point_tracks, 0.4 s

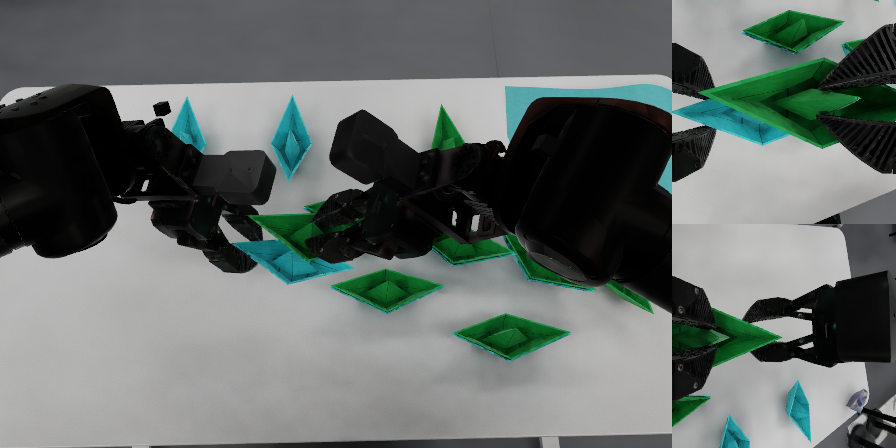R -23 11 703, -65 16 74, 24 -88 40, 17. L -110 36 785, 38 44 81, -19 90 -39, 24. Camera 857, 0 -42 -91
0: (389.0, 216.0, 0.614)
1: (312.1, 247.6, 0.696)
2: (320.0, 220.1, 0.711)
10: (200.8, 209.3, 0.687)
11: (248.0, 266.8, 0.776)
12: (256.4, 236.0, 0.793)

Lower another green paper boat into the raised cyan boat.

0: (367.0, 226.7, 0.629)
1: (295.2, 257.5, 0.711)
2: (301.6, 232.5, 0.725)
10: (198.7, 210.5, 0.686)
11: (246.0, 267.6, 0.775)
12: (254.1, 238.9, 0.792)
